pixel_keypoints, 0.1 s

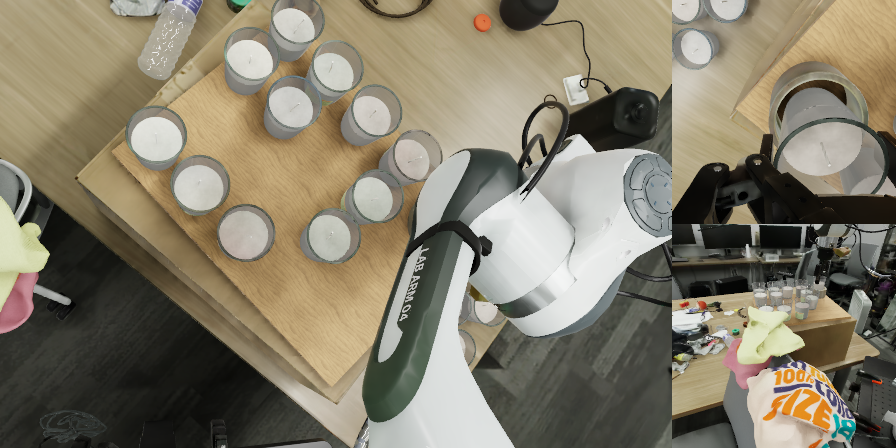R 164 -8 838, -25 3 97, -97 -7 -25, 67. Camera 1114, 26 -12 -96

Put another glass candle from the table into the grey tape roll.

R660493524632498514600496527
